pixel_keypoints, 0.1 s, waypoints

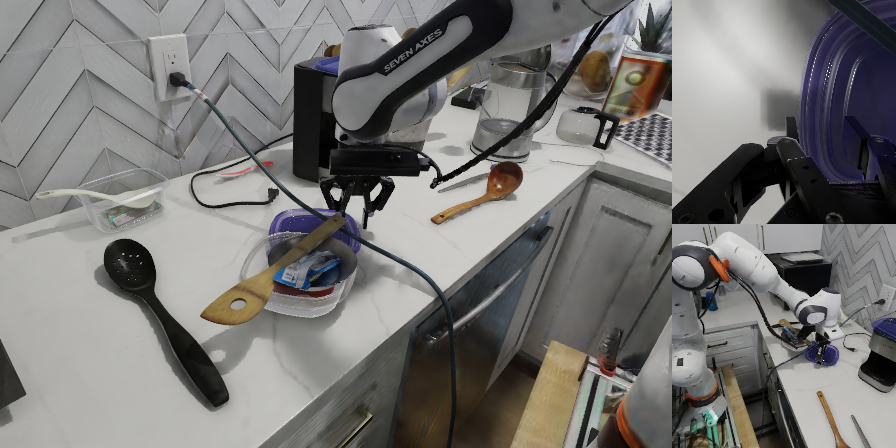R 34 -4 844, -5 84 53, -100 -1 -9, 37. Camera 468, 6 -85 -53

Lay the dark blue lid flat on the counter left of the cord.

R525419503535504503503504503
